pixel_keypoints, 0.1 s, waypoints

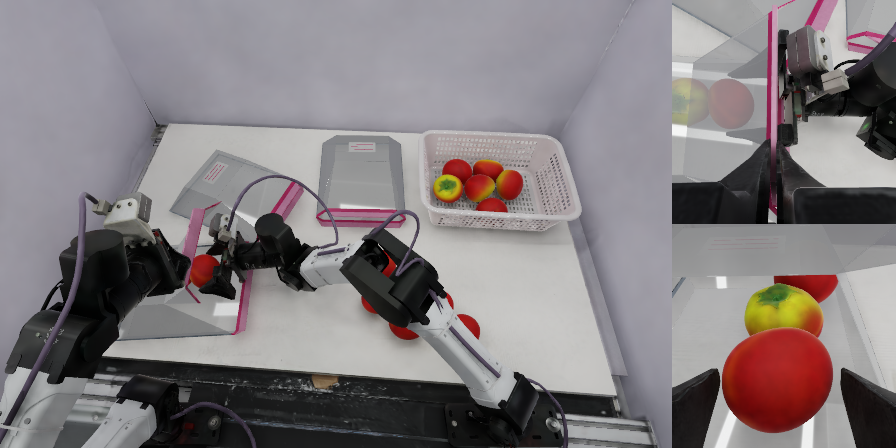R -278 98 889, -99 10 10, -2 -80 60, 89. L -263 61 705, 15 -42 89, 96 -16 -23, 3. Camera 838, -3 -57 -82

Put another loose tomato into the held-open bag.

R425562498365602497376532499 L308616500352553500343555499
